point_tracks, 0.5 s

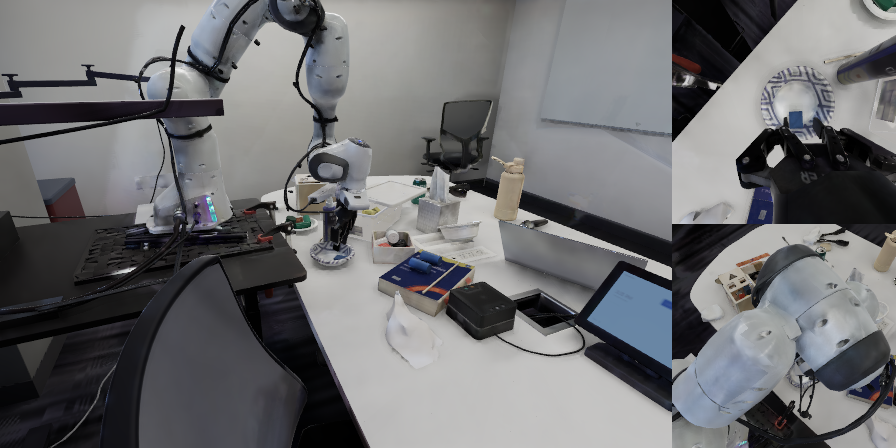R 12 66 1159, -17 86 49, 46 -37 81, 49. Camera 580, 0 -92 -39
0: (346.5, 212.1, 1.100)
1: (334.9, 248.8, 1.131)
2: (344.5, 240.0, 1.187)

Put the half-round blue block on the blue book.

0: (345.2, 223.2, 1.120)
1: (334.4, 259.4, 1.148)
2: (343.1, 250.3, 1.205)
